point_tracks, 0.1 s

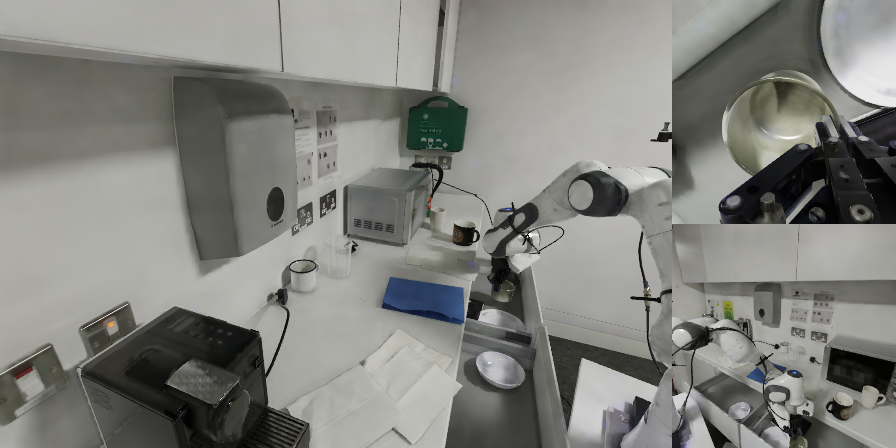R 642 258 1296, 9 91 40, -82 29 -48, 5. Camera 601, -1 -93 -36
0: (500.9, 262.9, 1.248)
1: (499.2, 287.7, 1.302)
2: (495.5, 290.2, 1.290)

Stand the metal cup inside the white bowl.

0: (501.3, 263.6, 1.246)
1: (499.2, 288.6, 1.300)
2: (496.3, 290.6, 1.290)
